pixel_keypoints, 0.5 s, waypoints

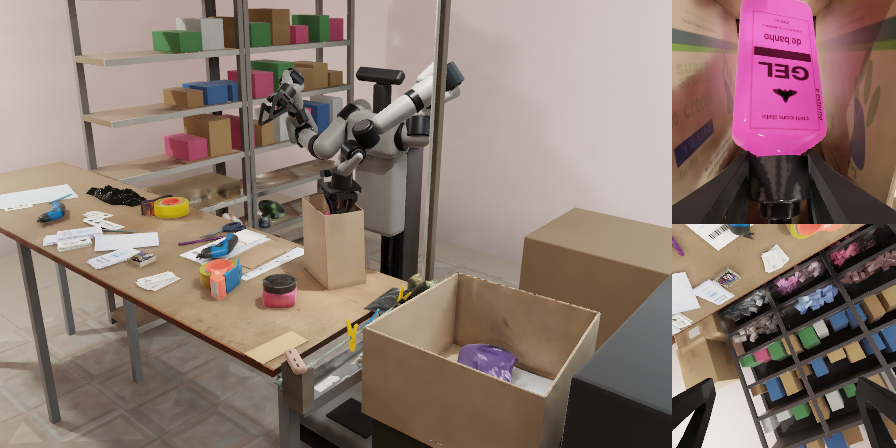R -222 -336 2028, -50 79 -34, 47 -8 -88, 90. L 8 -29 1809, -7 87 49, 91 -14 38, 34. Camera 800, 0 -94 -34

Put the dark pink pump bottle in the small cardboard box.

L505459515509514512495517514
